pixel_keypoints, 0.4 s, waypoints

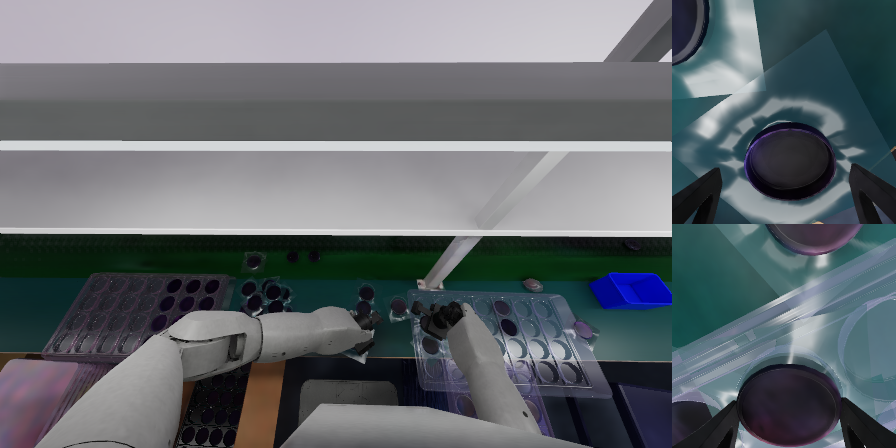R 361 385 912, -10 49 87, 47 -75 47, 63. L 74 425 892, 1 55 83, 56 69 -47, 80. Base. Camera 1012, -1 -56 -83

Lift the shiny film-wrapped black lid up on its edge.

R604637510590661506595636502 L521659500528688497511648503 B500500500
